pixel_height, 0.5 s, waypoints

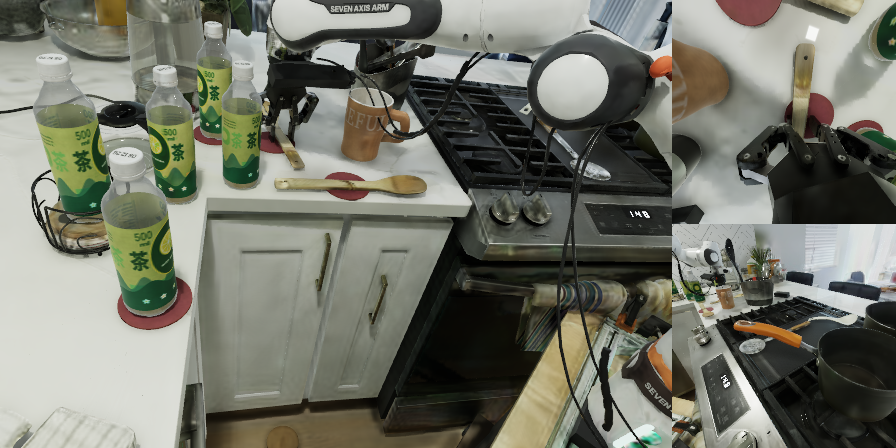R -47 445 813, -1 100 -1, -92 -1 -39, 38. Camera 461, 10 63 77, 99 -15 0

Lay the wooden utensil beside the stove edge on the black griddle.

R283138011500499499462
